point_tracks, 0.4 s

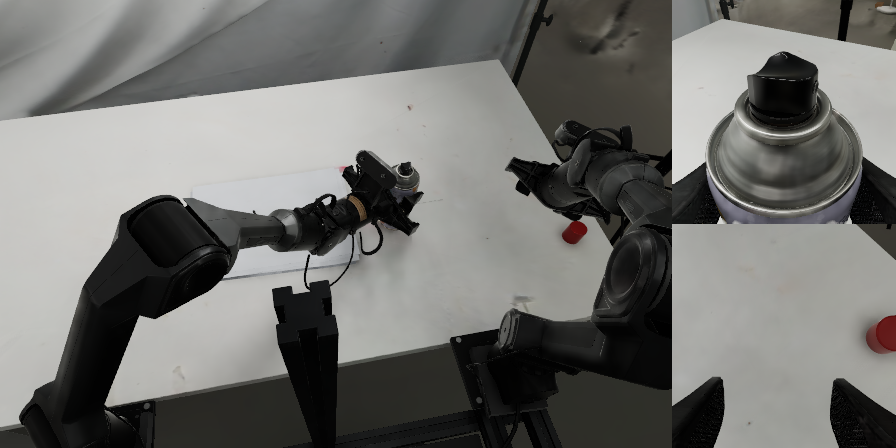R 353 -48 733, 15 10 98, 84 51 -18, 56. L 122 -68 783, 69 -35 63, 67 65 -37, 60. Camera 717, 0 -54 -84
0: (570.5, 182.5, 0.615)
1: (522.6, 184.9, 0.740)
2: (564.0, 207.3, 0.726)
10: (360.1, 208.1, 0.707)
11: (419.5, 200.3, 0.769)
12: (387.7, 173.4, 0.798)

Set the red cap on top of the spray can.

0: (605.6, 204.4, 0.637)
1: (557.6, 212.2, 0.764)
2: (603.4, 235.7, 0.738)
10: (356.4, 210.2, 0.720)
11: (406.8, 192.9, 0.787)
12: (391.5, 180.9, 0.802)
